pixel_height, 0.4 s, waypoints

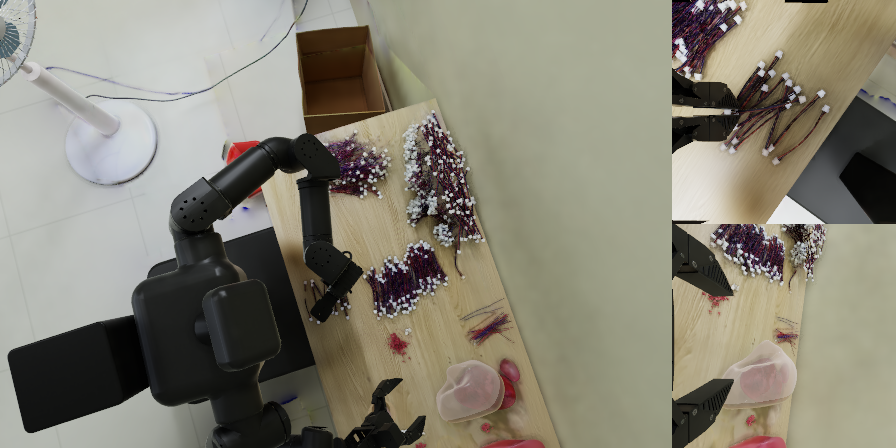R 212 1286 -323, 68 59 43, 53 1 -85, 108. L 5 1394 -18, 1 100 0, -79 1 61, 7. Camera 1421, 0 99 11, 100 0 0

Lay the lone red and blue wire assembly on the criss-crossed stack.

L338281025500500500515
